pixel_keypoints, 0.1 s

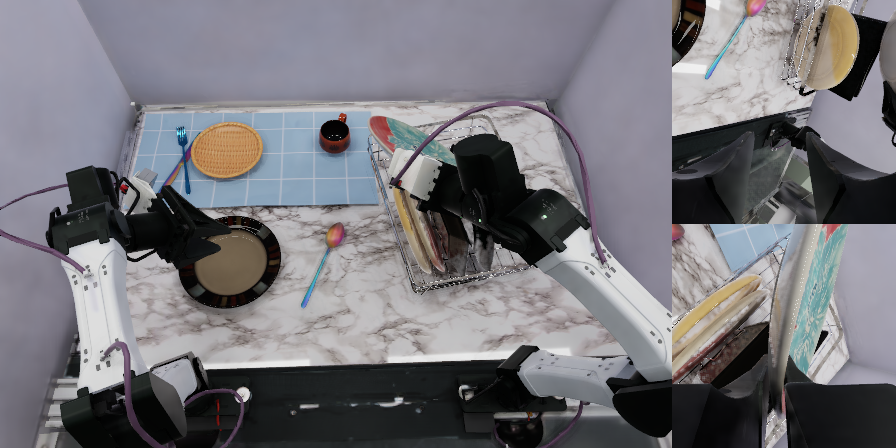R 170 -72 795, -41 -34 85, 33 -92 -21, 9. L -206 20 793, 61 -13 78, 50 -70 -51, 44. Camera 953, 1 -50 -86

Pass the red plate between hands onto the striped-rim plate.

R632471489582429475586413472 L326502477401466469387507478
